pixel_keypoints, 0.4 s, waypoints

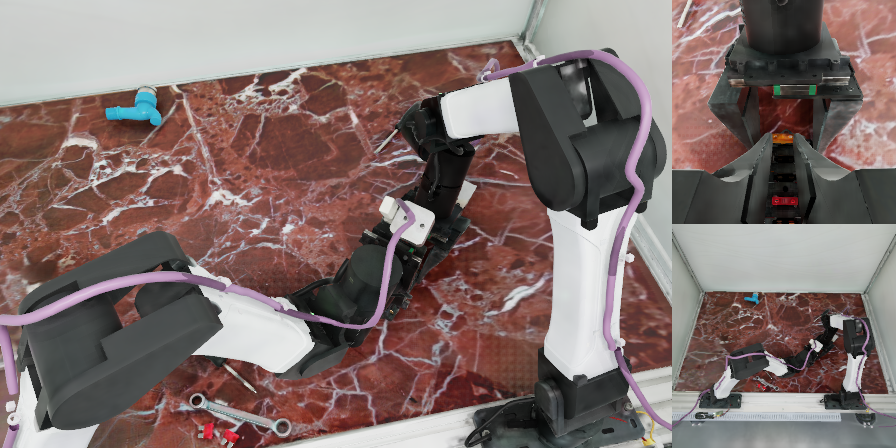R 106 61 822, -19 78 60, -84 -44 31, 53. L 98 44 778, 50 -52 69, 85 46 -27, 18. Camera 724, 0 -56 -83

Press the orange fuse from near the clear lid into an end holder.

R592475526585570539567556524 L529629497584562493553538498
